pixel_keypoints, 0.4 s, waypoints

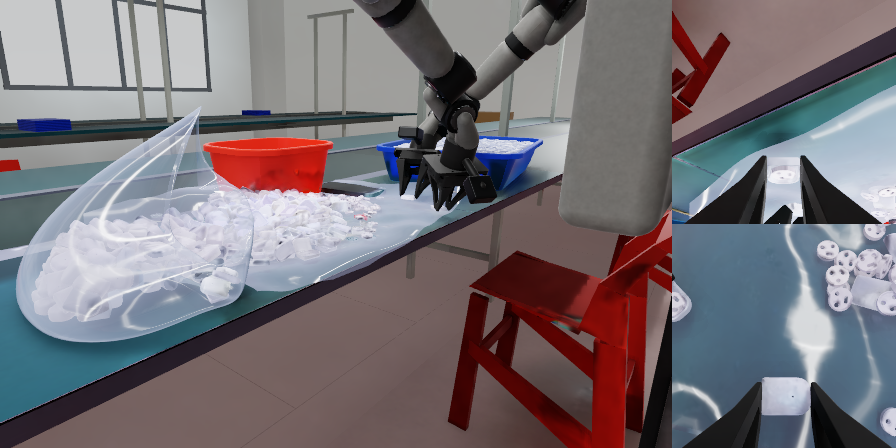R 157 -68 968, -31 90 -32, -88 -14 45, 30. L 203 -37 856, -10 79 60, -96 8 -27, 21. Camera 213, 0 -96 -27

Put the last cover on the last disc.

R585348473590421472569419460 L623386500599472501614470499
